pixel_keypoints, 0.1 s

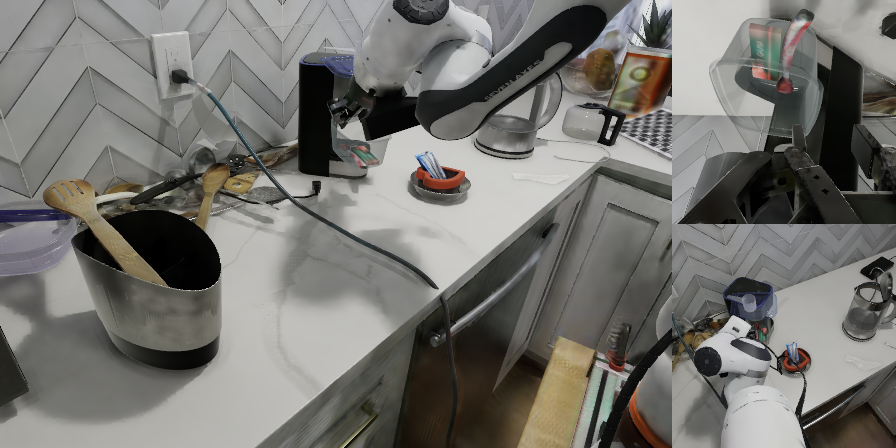R 32 -209 891, -22 22 95, -90 34 -29, 39. Camera 455, 5 -85 -52

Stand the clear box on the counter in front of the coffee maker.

R533297504529335504500348502
